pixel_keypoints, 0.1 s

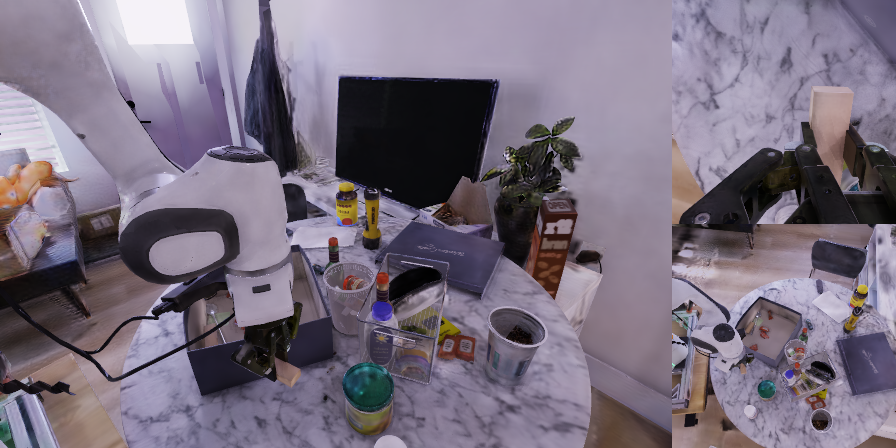R -95 226 522, 3 88 47, 49 -42 76, 25. Camera 571, -4 -89 -45

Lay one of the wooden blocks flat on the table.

R450679496454769510462754474
